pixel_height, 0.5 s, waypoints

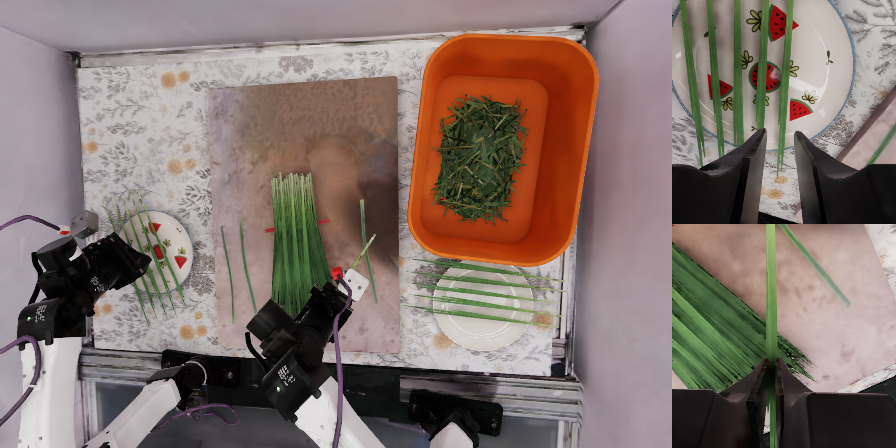R -119 748 -212, 22 91 36, 83 2 -55, 7. L -544 764 -144, -17 93 32, 90 1 44, 21. Camera 872, -15 99 -8, 99 15 0

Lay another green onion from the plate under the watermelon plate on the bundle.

R282253112502428500499 L153250057501506499501
